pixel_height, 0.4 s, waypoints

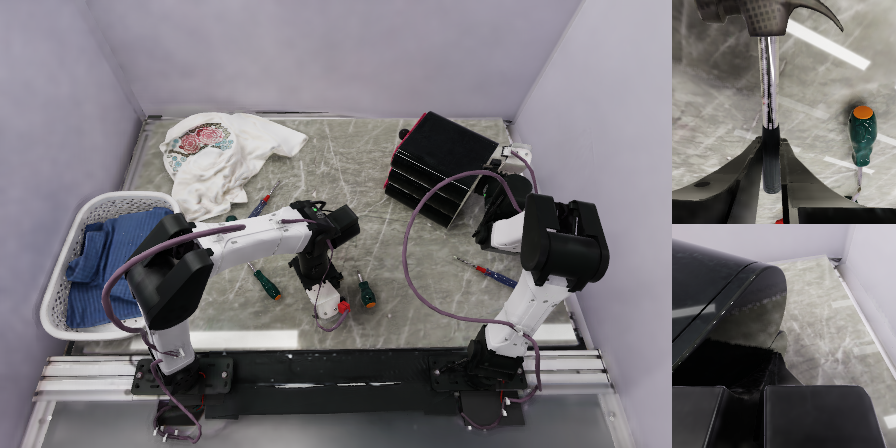R 402 744 600, 17 8 98, 98 0 -17, 0. L -38 798 324, 6 99 -16, -89 -2 -45, 15. Camera 860, 2 86 50, 100 -2 0

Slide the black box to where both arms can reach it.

R461156105496455500501 L312276072500408501485
